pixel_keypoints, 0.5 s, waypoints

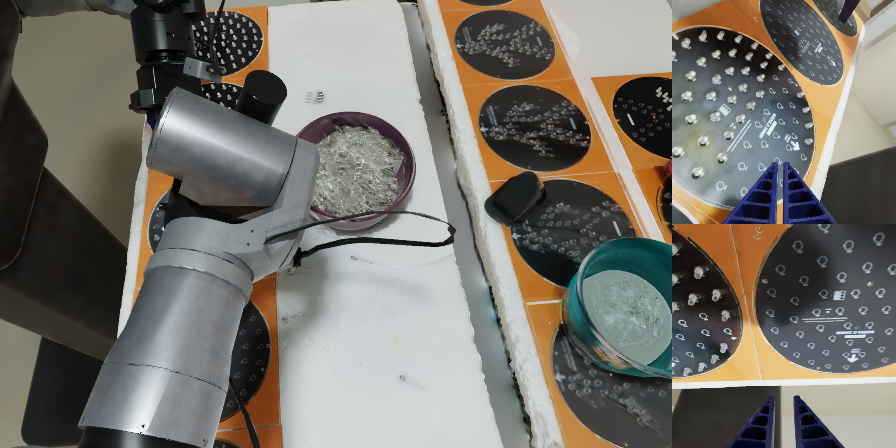R -195 75 583, -36 45 82, 7 89 -45, 14. L -241 -92 700, 15 99 -1, -64 9 -76, 6. Camera 643, 0 -45 -89

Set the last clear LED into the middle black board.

done
